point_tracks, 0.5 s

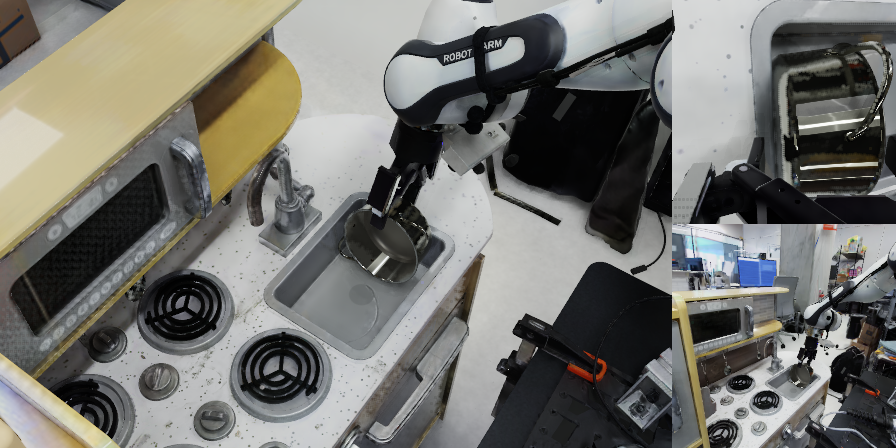R 83 -12 1227, -22 79 57, -56 37 -74, 84. Camera 997, 0 -61 -79
0: (415.2, 147.1, 1.159)
1: (409.9, 203.5, 1.266)
2: (373.9, 229.6, 1.189)

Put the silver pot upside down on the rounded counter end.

0: (416.2, 146.9, 1.157)
1: (411.2, 203.9, 1.263)
2: (375.0, 229.7, 1.186)
